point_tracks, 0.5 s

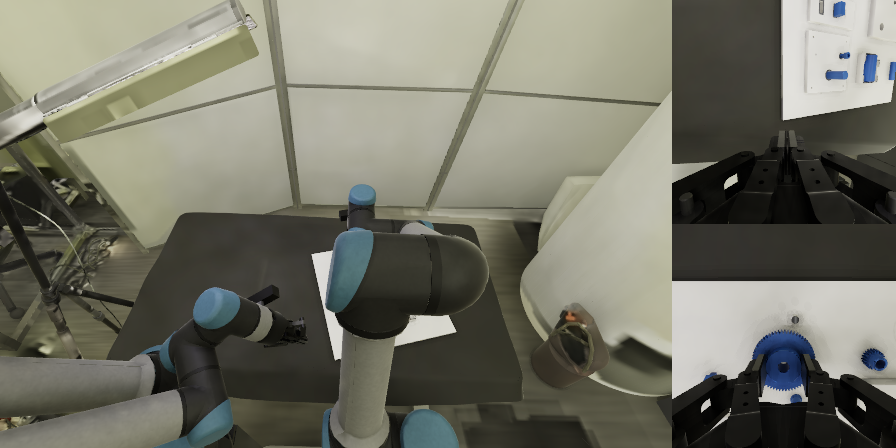R 68 110 1105, -2 66 75, 97 -16 16, 31. L -90 292 815, 50 47 73, 83 -49 -26, 1. Camera 959, 2 -66 -75
0: (358.2, 233.5, 1.015)
1: (348.7, 257.1, 1.101)
2: (362.8, 254.5, 1.109)
10: (270.0, 327.5, 0.728)
11: (304.0, 337.0, 0.813)
12: (297.4, 340.3, 0.818)

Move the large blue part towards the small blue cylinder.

0: (358.1, 234.3, 1.018)
1: (352.8, 257.0, 1.106)
2: (358.5, 256.0, 1.110)
10: (269.9, 327.6, 0.728)
11: (303.8, 337.1, 0.813)
12: (297.5, 340.2, 0.818)
